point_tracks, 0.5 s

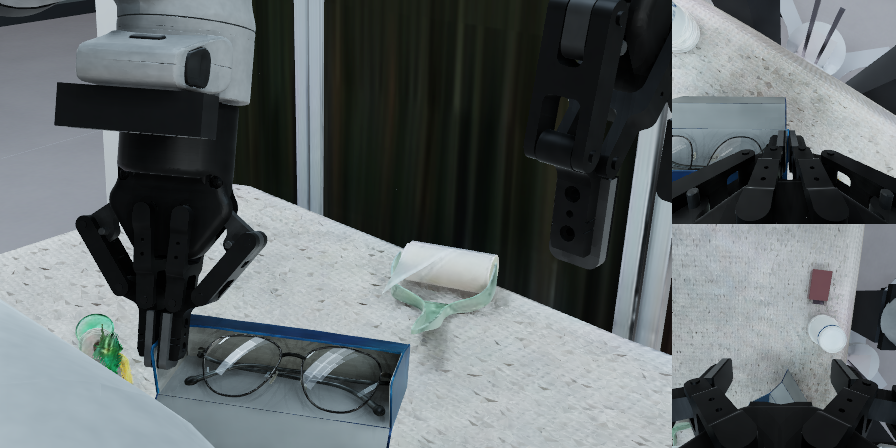R 126 -4 401, -2 92 39, -69 27 -67, 85. L -113 74 623, -9 99 6, -97 -10 22, 3. Camera 460, 0 -92 -39
0: (681.2, -81.5, 0.355)
1: (689.0, 185.8, 0.437)
2: (569.7, 251.3, 0.366)
10: (177.1, 154.2, 0.616)
11: (146.7, 334.7, 0.626)
12: (179.8, 339.1, 0.621)

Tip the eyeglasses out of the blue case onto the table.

10: (204.5, 231.2, 0.674)
11: (179.0, 395.7, 0.683)
12: (205.6, 399.4, 0.679)
